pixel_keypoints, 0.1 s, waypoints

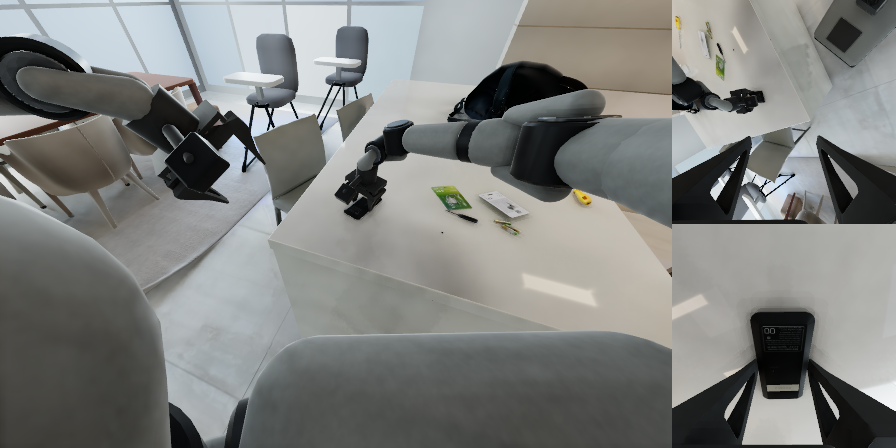R 82 -63 690, 0 68 73, -75 -49 45, 58. L -147 -71 346, 44 41 80, -69 73 0, 79. Base. Camera 459, 0 -71 -71

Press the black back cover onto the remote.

R531421504536478507518464501 L321337497382467499428393498 B500500500
